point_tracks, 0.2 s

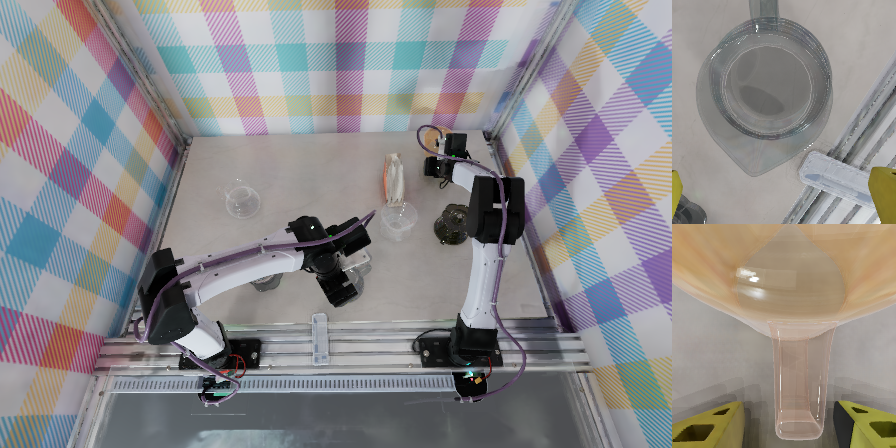R 349 -198 1075, 5 -21 98, 100 4 -4, 44. L -5 133 760, 15 42 90, 49 76 -43, 93. Camera 854, -1 -50 -87
0: (447.3, 168.2, 0.958)
1: (427.3, 166.6, 1.076)
2: (446.1, 167.1, 1.074)
10: (325.2, 263.2, 0.652)
11: (345.5, 298.0, 0.735)
12: (323.1, 259.6, 0.784)

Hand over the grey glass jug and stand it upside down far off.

0: (448.8, 167.2, 0.944)
1: (428.7, 164.7, 1.062)
2: (448.2, 165.3, 1.059)
10: (325.9, 266.6, 0.683)
11: (346.0, 299.5, 0.765)
12: (325.0, 262.1, 0.815)
